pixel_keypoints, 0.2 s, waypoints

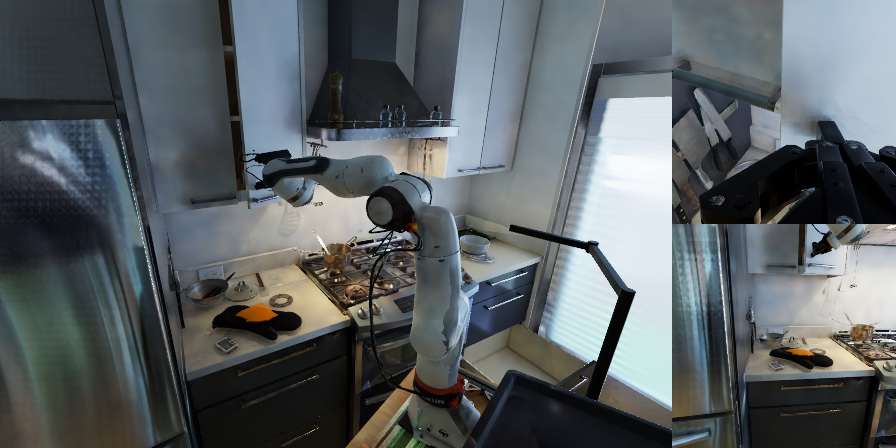R -312 -148 1281, -76 14 64, 59 -27 76, 1. Camera 870, 0 -94 -33

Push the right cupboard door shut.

R431432531413439535415438528
